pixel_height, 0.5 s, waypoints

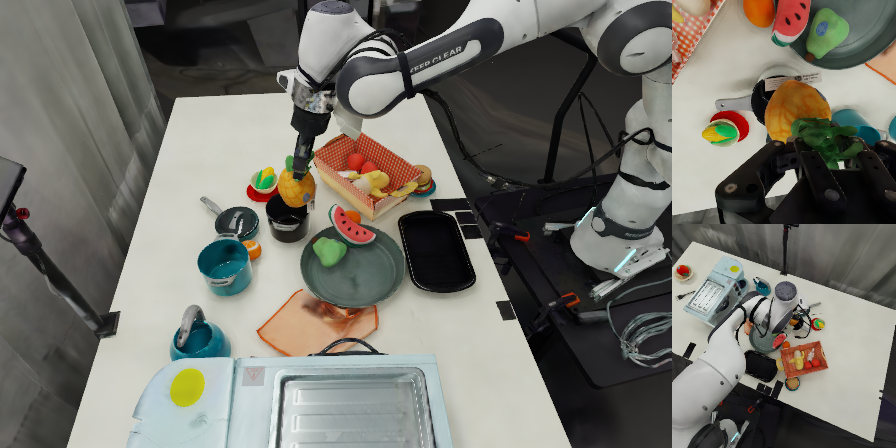R -80 607 710, -22 97 -5, -11 -7 -99, 29. Camera 843, 0 74 67, 100 0 0

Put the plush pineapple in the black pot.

R291168228506500496471
